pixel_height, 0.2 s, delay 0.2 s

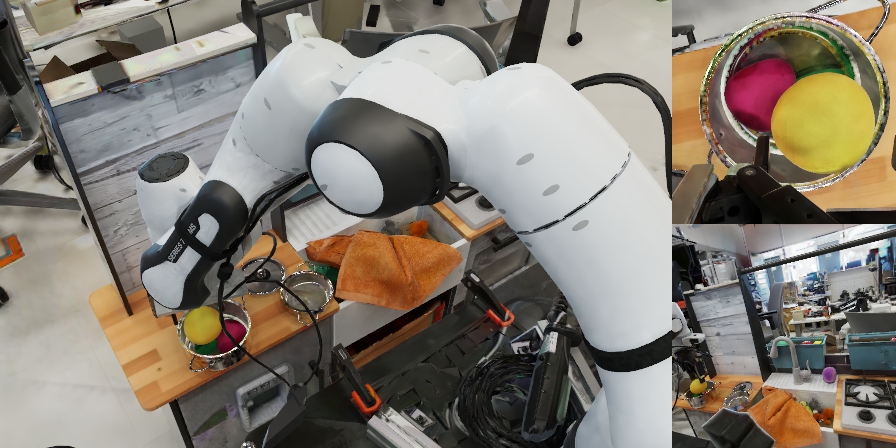R -236 903 644, -2 100 1, -94 -1 -35, 77. Camera 992, 0 72 69, 100 0 0

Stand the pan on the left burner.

R229289127495499496482
